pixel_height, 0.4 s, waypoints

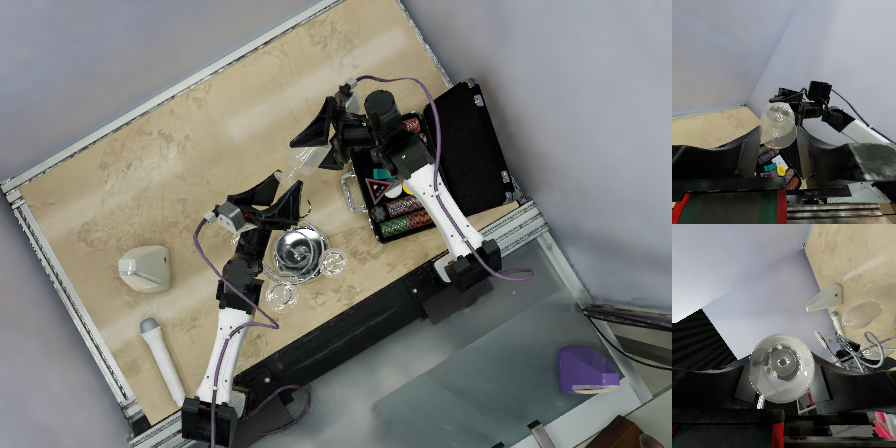R -61 1209 219, -96 27 1, 25 89 -38, 66. L -93 1186 154, 31 -25 92, 72 -57 -40, 56. Camera 1572, 1 100 6, 100 -1 0

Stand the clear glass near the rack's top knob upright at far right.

R302152364500498501488 L285181384499500499525
